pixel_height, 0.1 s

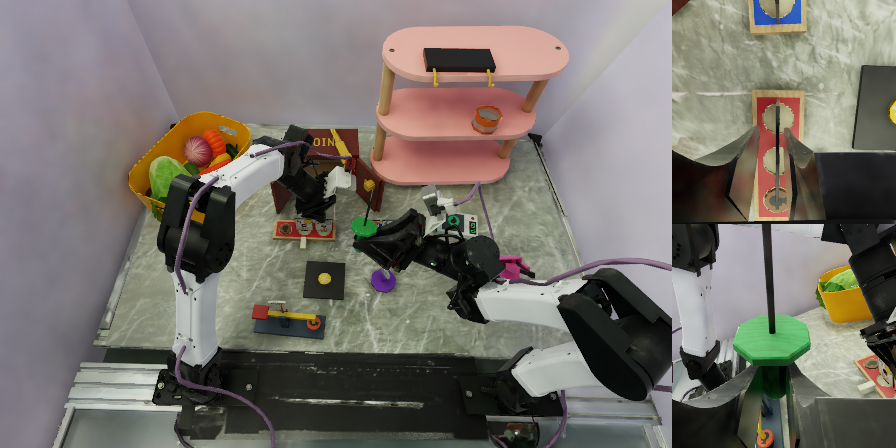R 52 600 363, -92 -28 29, 19 32 93, 18. L -25 770 536, 62 78 -2, -3 0 -100, 19. Camera 846, 1 83 55, 100 -1 0

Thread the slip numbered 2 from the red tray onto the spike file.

R362239246500500500482 L323218066500499502497
